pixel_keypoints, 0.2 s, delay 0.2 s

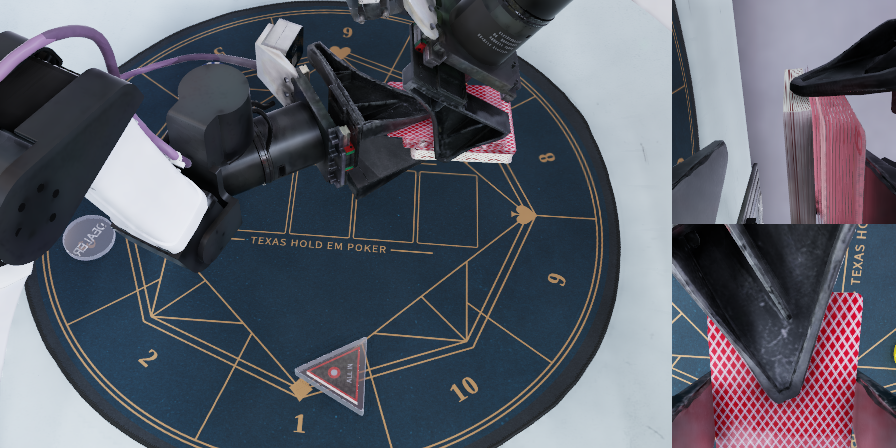R 90 -93 773, -56 47 68, 1 -82 58, 63. L 72 -87 795, 89 -37 25, 3 -51 -86, 59. Camera 731, 0 -56 -83

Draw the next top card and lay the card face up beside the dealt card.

R703212500608388504604290499 L454439512577336525567414515
